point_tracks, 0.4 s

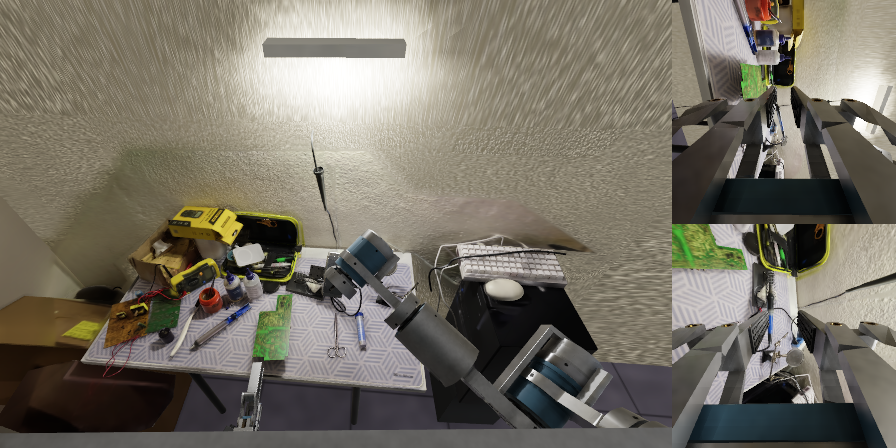R -15 127 859, -6 9 99, 16 -98 10, 38. L -191 359 776, -3 -62 78, -2 -78 -62, 19. Base. Camera 929, -1 -73 -69
0: (332.7, 274.1, 0.740)
1: (328.5, 282.2, 0.856)
2: (332.1, 260.5, 0.863)
10: (248.4, 427.5, 0.682)
11: (256.0, 368.1, 0.764)
12: (258.7, 375.9, 0.788)
base: (0.000, 0.000, 0.000)

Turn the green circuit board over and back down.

0: (332.9, 281.3, 0.759)
1: (328.8, 288.2, 0.876)
2: (332.2, 267.2, 0.882)
10: (251.0, 431.2, 0.701)
11: (258.1, 372.9, 0.783)
12: (260.7, 380.3, 0.807)
